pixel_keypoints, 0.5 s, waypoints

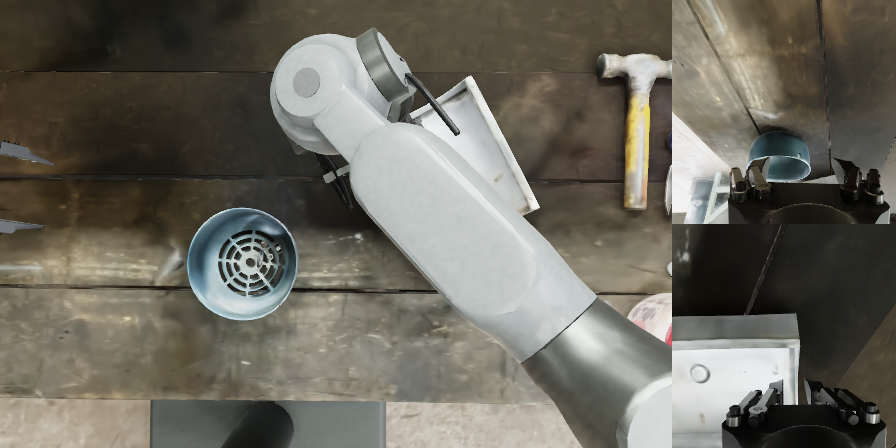R 98 -140 763, 34 -10 93, -44 -90 6, 26. L -332 -33 664, 74 16 65, 18 -98 4, 71. Camera 804, -4 -4 -100

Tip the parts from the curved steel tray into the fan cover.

R534309346574352370555293370 L109421500215400500200512501
